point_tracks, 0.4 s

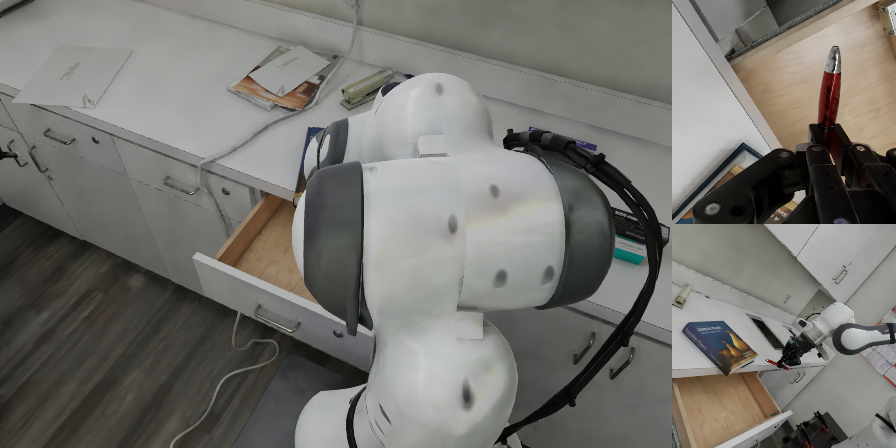R 72 -5 1021, -8 54 84, -81 45 -37, 12. Camera 860, 1 -65 -76
0: (380.5, 185.8, 0.920)
1: (377.6, 218.1, 1.027)
2: (365.2, 225.2, 1.015)

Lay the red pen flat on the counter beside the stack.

0: (381.2, 189.2, 0.913)
1: (375.3, 223.6, 1.016)
2: (367.4, 228.0, 1.008)
